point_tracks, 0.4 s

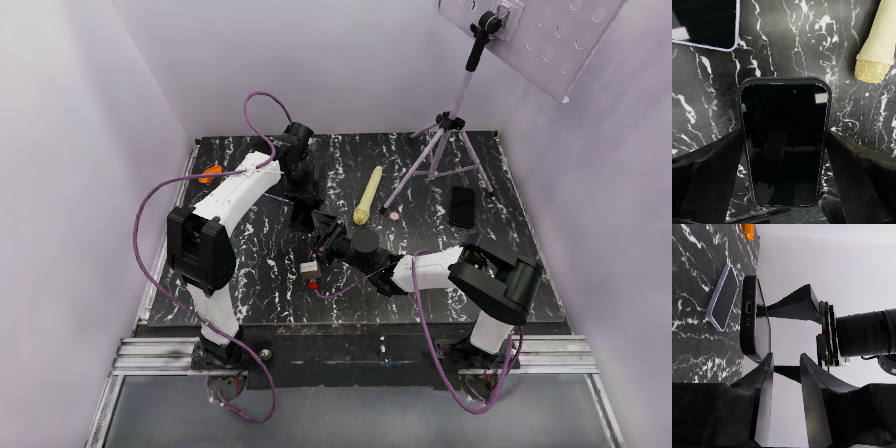R -53 -12 804, -83 -40 38, -14 -52 -84, 25. L -78 -73 871, 21 13 97, 97 6 -22, 75. Camera 851, -2 -51 -86
0: (355.4, 239.3, 0.758)
1: (316.8, 224.0, 0.822)
2: (313.5, 214.7, 0.785)
10: (293.0, 186.9, 0.754)
11: (324.4, 198.5, 0.860)
12: (291.5, 196.9, 0.881)

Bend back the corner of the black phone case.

0: (356.8, 243.5, 0.771)
1: (318.8, 228.4, 0.837)
2: (315.5, 219.5, 0.799)
10: (293.0, 186.9, 0.754)
11: (317.2, 198.1, 0.865)
12: (298.4, 197.2, 0.877)
